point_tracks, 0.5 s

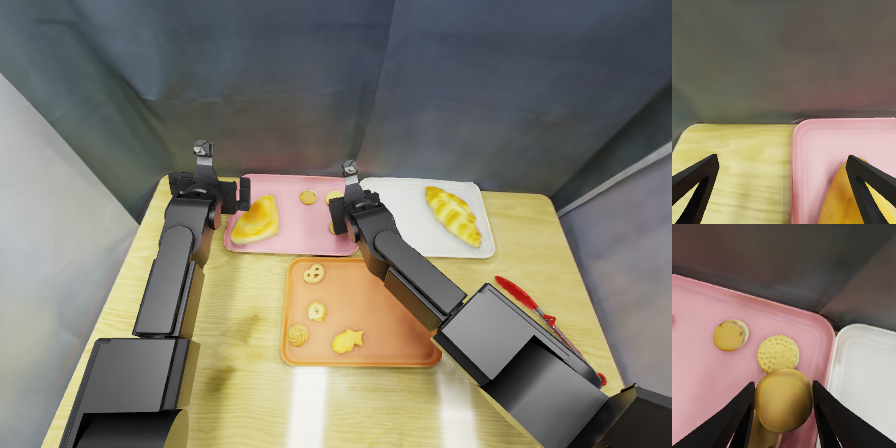R 19 -47 670, -25 -31 92, 95 -26 17, 44. L -247 -92 634, -9 -47 88, 99 7 14, 99. Base. Camera 615, 2 -50 -86
0: (362.1, 218.4, 0.560)
1: (331.1, 206.4, 0.665)
2: (357.9, 199.5, 0.676)
10: (202.6, 204.1, 0.529)
11: (248.3, 183.1, 0.642)
12: (189.8, 178.2, 0.625)
base: (0.000, 0.000, 0.000)

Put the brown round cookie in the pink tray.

0: (337.7, 221.2, 0.575)
1: (301.6, 216.2, 0.668)
2: (322.9, 203.3, 0.686)
10: (202.8, 204.2, 0.529)
11: (248.4, 183.2, 0.642)
12: (190.0, 178.3, 0.625)
